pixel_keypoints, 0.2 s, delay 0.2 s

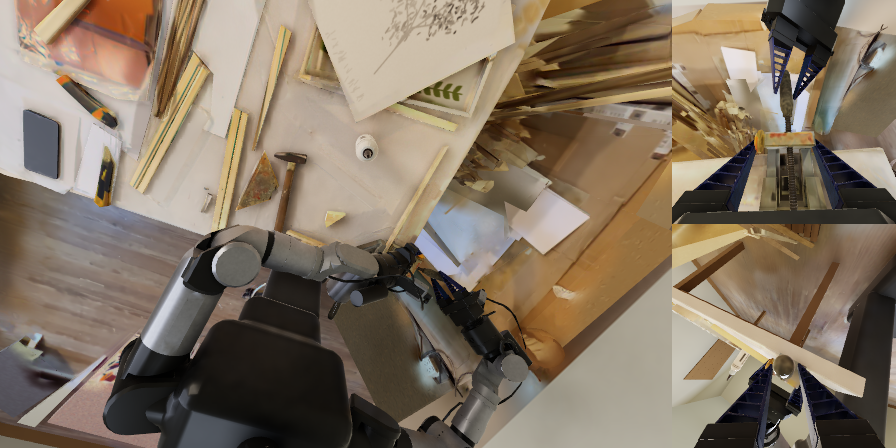R 303 155 880, -47 -82 32, -37 51 78, 37. L 224 118 861, 69 4 72, -43 82 37, 78. Camera 769, 1 41 -91

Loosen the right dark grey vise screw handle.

R639607439605562521596592478 L553564500570574494582546506
